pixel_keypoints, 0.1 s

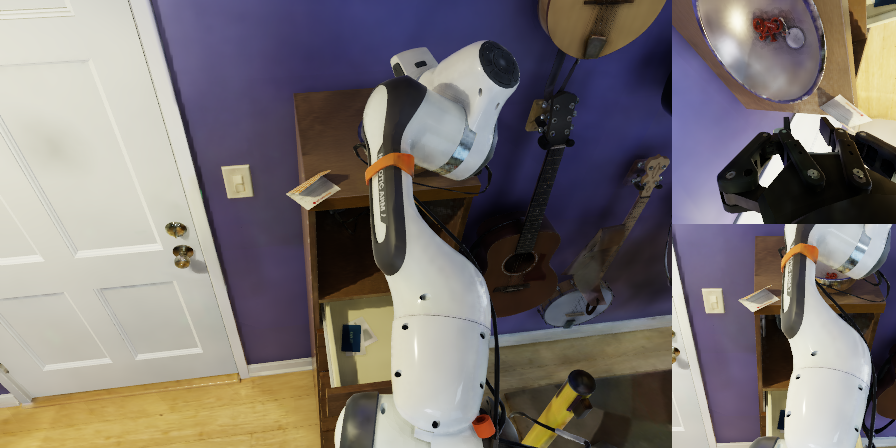R 69 -171 936, -41 10 91, -32 91 -25, 43. Camera 1278, 0 -70 -71

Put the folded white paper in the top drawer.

R558353494524355490520405493
